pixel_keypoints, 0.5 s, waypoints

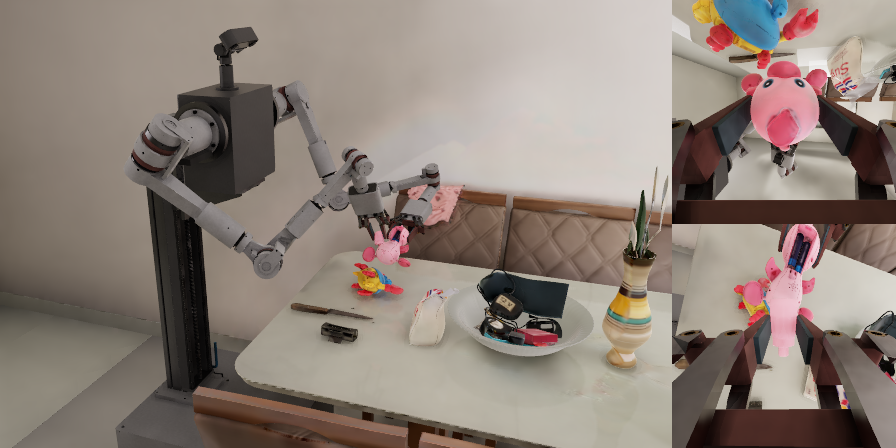R 127 31 1930, 28 68 68, 96 -13 -27, 27. L 201 44 2078, -46 56 -69, 87 16 -46, 64. Camera 926, 0 -94 -34

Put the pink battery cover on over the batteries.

R548466542552500546562503543 L576490500568522505556519495
